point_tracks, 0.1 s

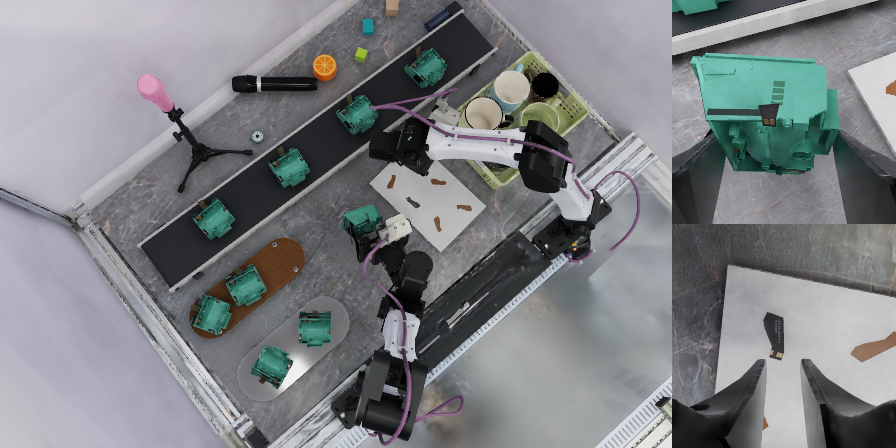R 194 -155 1403, 27 -22 94, 82 56 -11, 22. L 73 4 1319, -45 -79 42, 89 -40 22, 64. Camera 1402, 0 -19 -98
0: (410.0, 164.8, 1.291)
1: (410.5, 153.7, 1.406)
2: (425.4, 163.4, 1.401)
10: (395.2, 270.0, 1.268)
11: (385.1, 218.4, 1.328)
12: (351.9, 233.5, 1.309)

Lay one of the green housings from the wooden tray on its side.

0: (410.1, 164.8, 1.291)
1: (410.6, 153.8, 1.406)
2: (425.5, 163.4, 1.401)
10: (397.0, 259.3, 1.286)
11: (381.7, 207.5, 1.327)
12: (356.6, 221.3, 1.320)
